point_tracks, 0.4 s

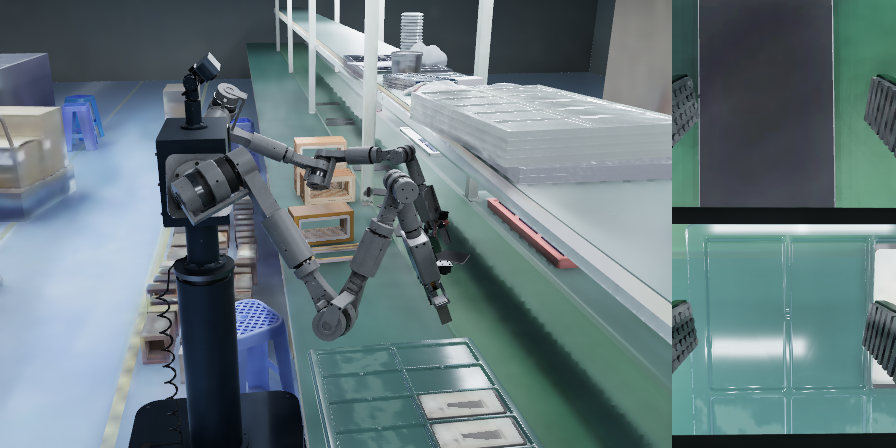R 230 194 1477, 34 86 37, 14 34 -93, 81. L 340 76 2127, 36 93 11, -45 27 -85, 81. Camera 829, 0 -94 -34
0: (424.7, 266.2, 1.432)
1: (434.5, 302.0, 1.523)
2: (447.5, 323.2, 1.430)
10: (430.4, 212.6, 2.114)
11: (438.3, 252.8, 2.084)
12: (448.2, 243.2, 2.169)

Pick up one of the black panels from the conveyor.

0: (424.7, 266.2, 1.432)
1: (434.5, 301.9, 1.523)
2: (447.5, 323.1, 1.430)
10: (430.5, 213.5, 2.116)
11: (438.7, 253.5, 2.086)
12: (448.7, 243.9, 2.171)
